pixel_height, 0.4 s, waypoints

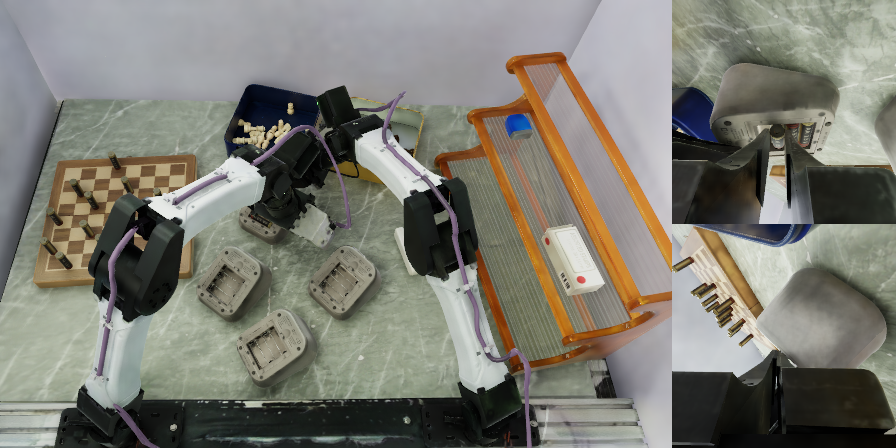R -72 888 627, -71 69 10, 62 69 -36, 0. L -75 903 571, 15 96 24, -50 29 -82, 14. Camera 968, 4 86 51, 100 -5 0

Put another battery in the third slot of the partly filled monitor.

R287193054498501498500 L267217039502492517486
